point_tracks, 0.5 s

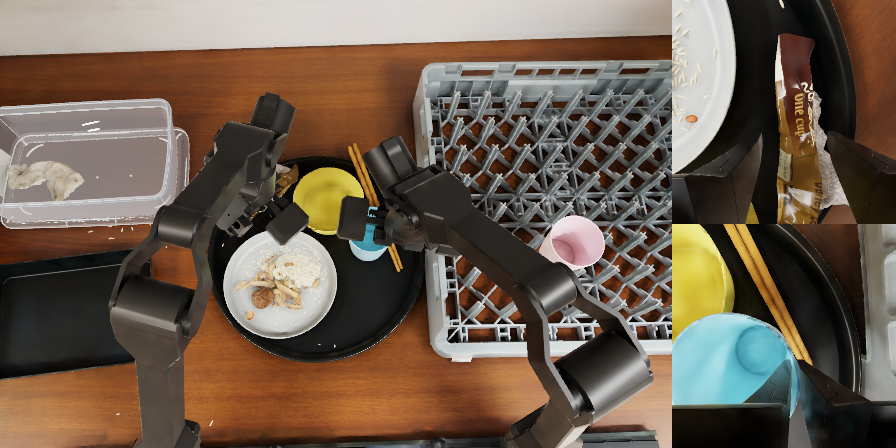R 89 16 885, -10 16 98, 98 16 7, 2. L -132 -35 942, -12 25 96, -69 -72 10, 45. Camera 905, 0 -37 -93
0: (409.5, 222.1, 0.767)
1: (385.4, 233.0, 0.884)
2: (399.1, 235.3, 0.886)
10: (256.7, 180.3, 0.827)
11: (244.9, 189.6, 0.946)
12: (270.8, 217.2, 0.939)

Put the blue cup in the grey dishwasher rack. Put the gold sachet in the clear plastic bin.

0: (412.0, 218.1, 0.751)
1: (387.8, 229.8, 0.869)
2: (400.3, 231.9, 0.870)
10: (257.8, 183.7, 0.839)
11: (254.7, 201.8, 0.955)
12: (262.6, 210.3, 0.953)
